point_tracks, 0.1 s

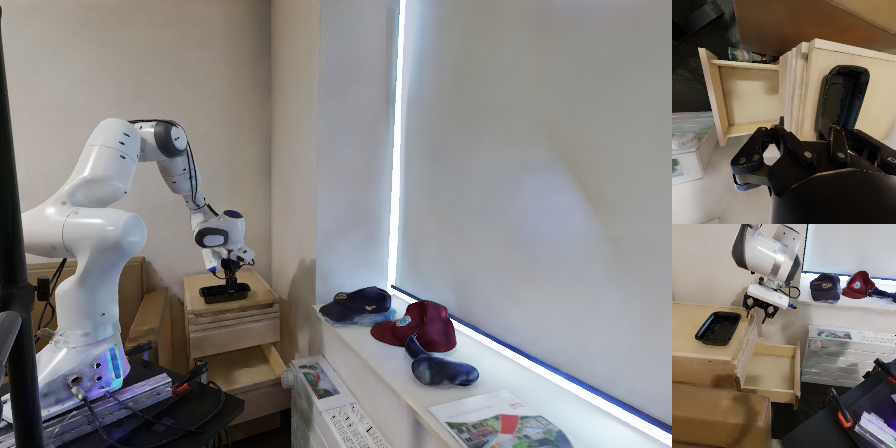R -442 269 1365, -18 89 43, -42 -46 78, 62. Camera 543, 2 -99 -13
0: (230.6, 264.8, 1.314)
1: (231.2, 295.2, 1.333)
2: (227.9, 283.0, 1.398)

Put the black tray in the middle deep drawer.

0: (229.7, 262.4, 1.357)
1: (230.2, 292.0, 1.375)
2: (227.2, 280.3, 1.440)
